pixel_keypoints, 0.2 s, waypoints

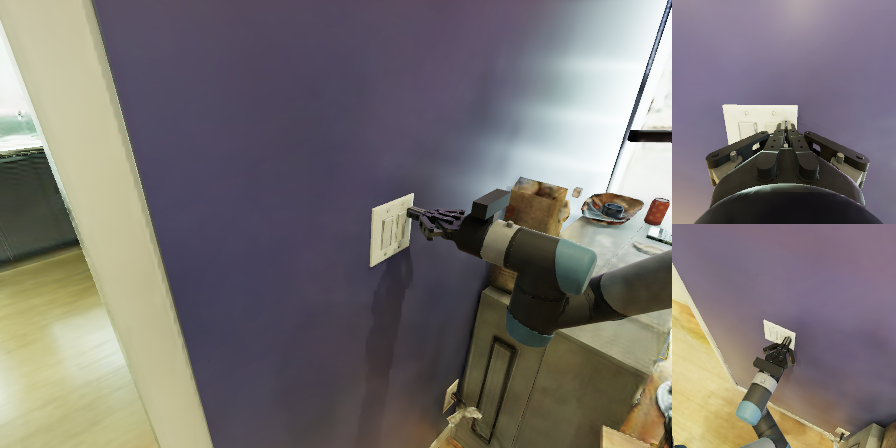R 165 -21 706, -69 -31 66, 73 -30 62, 1. Camera 688, -1 -90 -44

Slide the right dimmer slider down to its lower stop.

R634522507577493509582491504
